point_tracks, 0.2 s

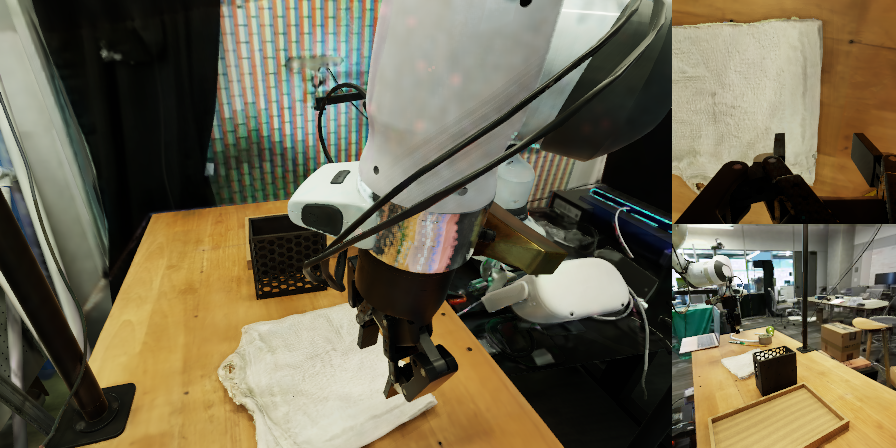R 46 142 353, -5 80 60, 41 56 -72, 50. Camera 434, 0 -88 -48
0: (400.4, 280.0, 0.282)
1: (365.0, 335.3, 0.379)
2: (399.4, 394.0, 0.328)

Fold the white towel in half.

0: (395.0, 290.8, 0.288)
1: (361.5, 342.8, 0.384)
2: (394.7, 401.4, 0.334)
